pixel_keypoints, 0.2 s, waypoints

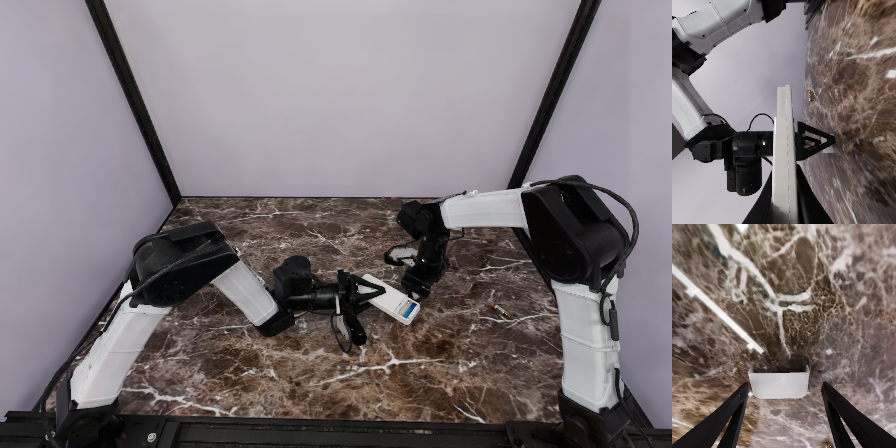R 213 164 794, 1 77 64, 64 -50 58, 74. L 93 149 686, 100 -4 4, 1 77 64, 17. Camera 657, -1 -77 -64

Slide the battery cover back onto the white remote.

R591548500573619498593580504 L488608500542607492544599508
